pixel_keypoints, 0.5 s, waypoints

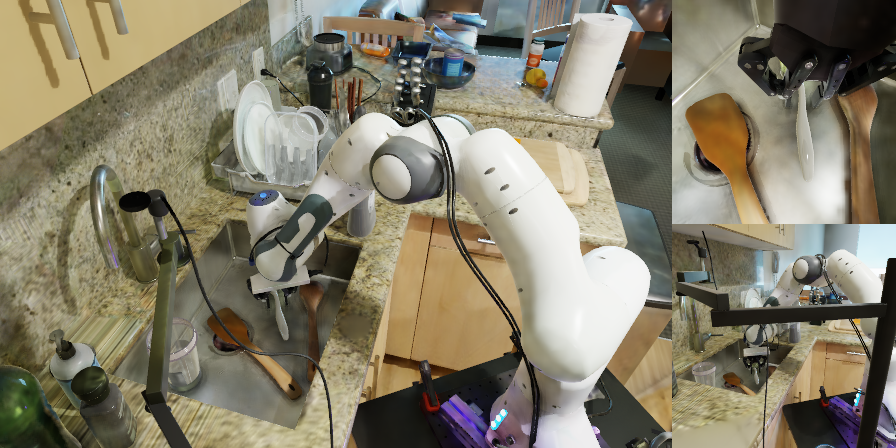R -157 207 1249, 0 78 63, 97 -16 19, 40. Camera 961, 0 -78 -63

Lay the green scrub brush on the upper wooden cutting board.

R438567498432618498451613497
